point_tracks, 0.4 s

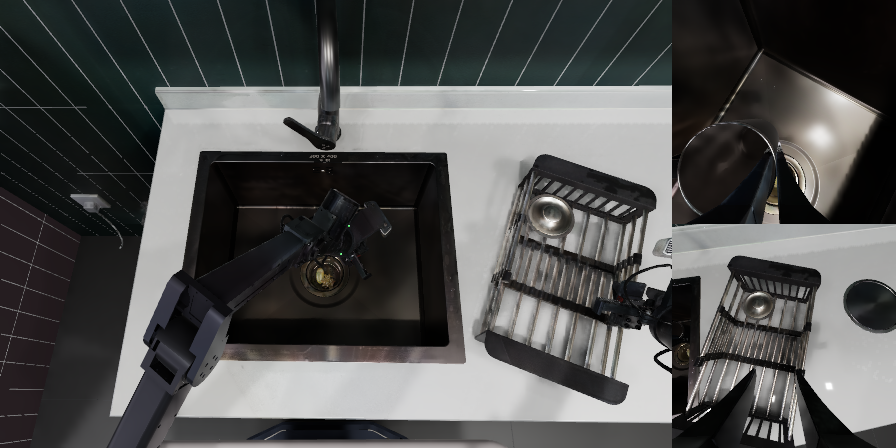R 420 94 603, 13 -27 96, 98 17 -8, 44. L 50 44 927, 45 9 89, 49 81 -33, 7. Camera 758, -1 -37 -93
0: (692.4, 335.1, 0.489)
1: (612.0, 286.8, 0.606)
2: (659.6, 295.4, 0.601)
10: (333.8, 241.1, 0.821)
11: (362.3, 249.5, 0.923)
12: (356.0, 239.3, 0.932)

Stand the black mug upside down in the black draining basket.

0: (686.6, 342.5, 0.485)
1: (602.6, 289.9, 0.599)
2: (648.8, 297.0, 0.598)
10: (330.8, 237.5, 0.772)
11: (361.9, 246.7, 0.873)
12: (356.7, 239.0, 0.881)
